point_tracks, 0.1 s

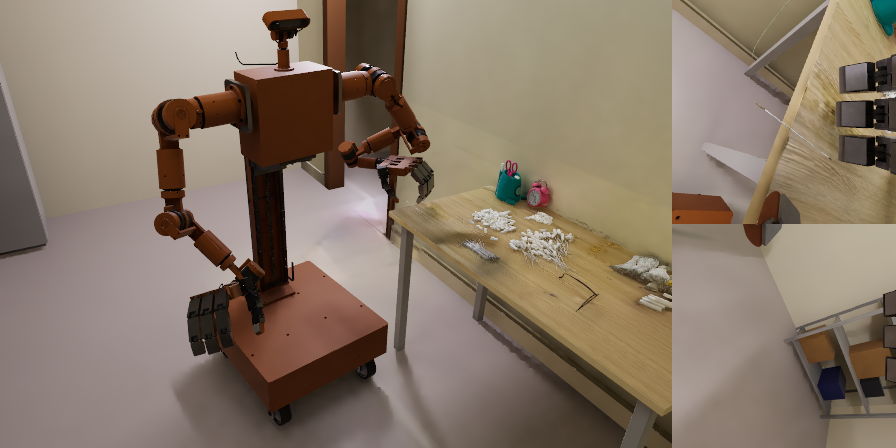R -258 313 1471, 46 89 4, 70 -39 59, 114, tips -129 -30 147, -226 -162 111, -205 -196 107, -176 -221 95. L 289 -109 2201, 1 90 43, 98 -10 19, 69, tips -134 55 132, -163 133 125, -138 161 125, -111 184 113. Base. Camera 987, 0 -88 -47
0: (224.6, 297.4, 1.466)
1: (224.7, 347.6, 1.431)
2: (263.2, 323.0, 1.510)
3: (-0.129, -0.030, 0.147)
4: (-0.226, -0.162, 0.111)
5: (-0.205, -0.196, 0.107)
6: (-0.176, -0.221, 0.095)
10: (406.0, 171.3, 2.150)
11: (414.6, 197.3, 2.210)
12: (394.5, 199.2, 2.193)
13: (-0.134, 0.055, 0.132)
14: (-0.163, 0.133, 0.125)
15: (-0.138, 0.161, 0.125)
16: (-0.111, 0.184, 0.113)
base: (0.000, 0.000, 0.000)

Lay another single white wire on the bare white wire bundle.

4: (-0.225, -0.162, 0.112)
5: (-0.204, -0.195, 0.108)
10: (407.1, 170.9, 2.160)
11: (419.9, 195.7, 2.210)
12: (399.6, 199.5, 2.207)
14: (-0.164, 0.133, 0.125)
15: (-0.138, 0.161, 0.124)
16: (-0.112, 0.184, 0.113)
base: (0.000, 0.000, -0.001)
